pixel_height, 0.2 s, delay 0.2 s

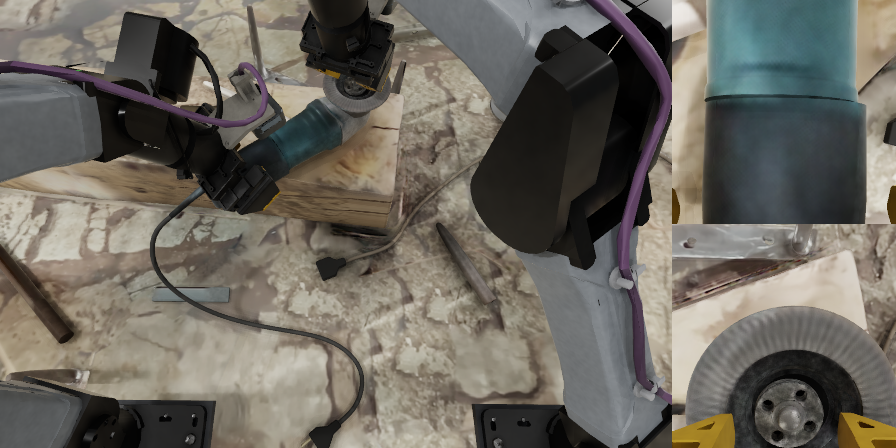R 17 388 392, 14 95 29, 91 0 -42, 38. L -126 457 293, 40 87 30, 61 0 -79, 84. Camera 638, -2 91 41, 100 2 0

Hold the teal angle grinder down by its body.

R356074248501500500499 L250166181500500500441
